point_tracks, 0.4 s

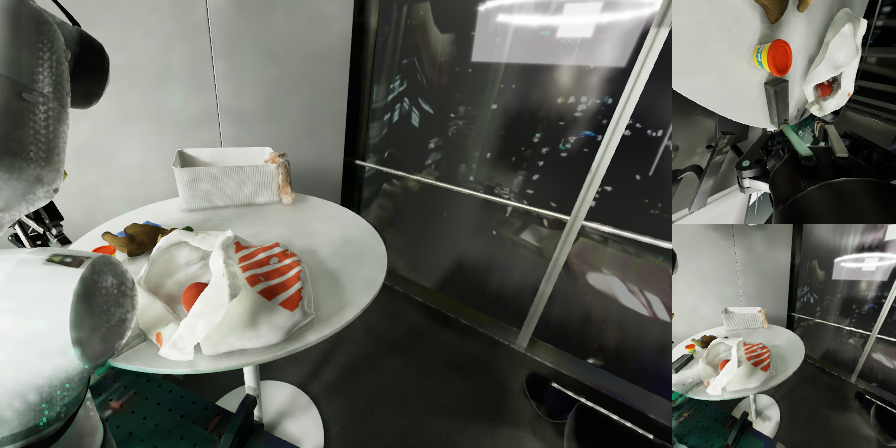R -585 54 656, 66 75 4, 72 -62 -31, 50. Camera 488, 6 -89 -44
0: (18.0, 207.1, 0.651)
1: (50.8, 259.7, 0.667)
2: (65.5, 239.7, 0.645)

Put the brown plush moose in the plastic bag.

0: (15.7, 204.8, 0.649)
1: (46.4, 258.0, 0.659)
2: (61.7, 237.4, 0.639)
